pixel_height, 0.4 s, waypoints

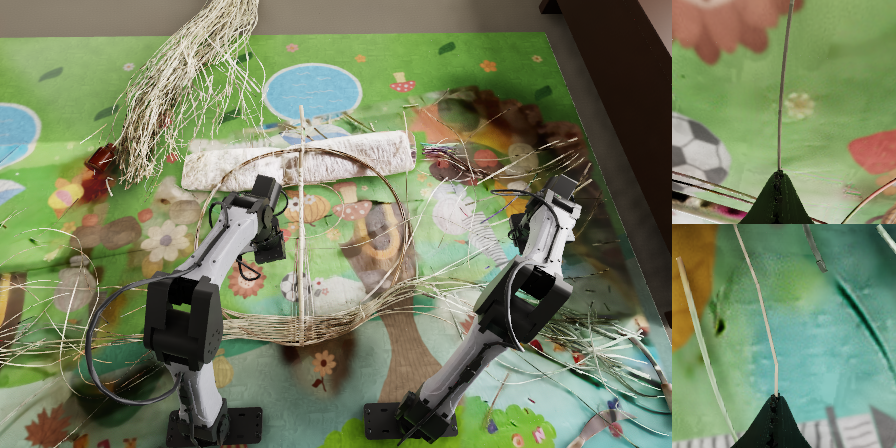R 492 873 358, 25 96 8, 7 6 -100, 0. L -135 864 325, 14 99 0, -20 2 98, 1. Camera 917, 1 90 43, 100 -1 0

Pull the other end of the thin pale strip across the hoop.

R513241064496501506499 L262256031502499498499
